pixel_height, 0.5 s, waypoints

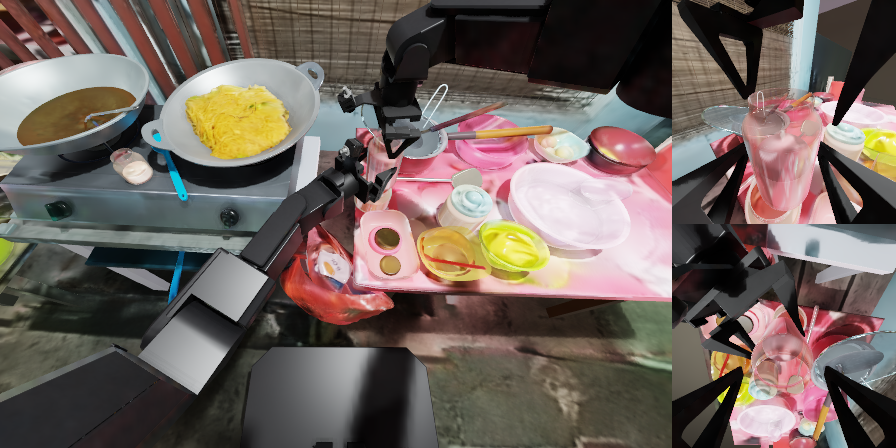R 113 362 422, 1 100 0, -11 0 99, 92. L 104 419 411, 76 1 65, 65 -2 -76, 76. Base. Camera 491, 1 86 51, 100 -1 0

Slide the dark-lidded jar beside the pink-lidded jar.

R388137129501500500460 L380162072500500501479 B500500500
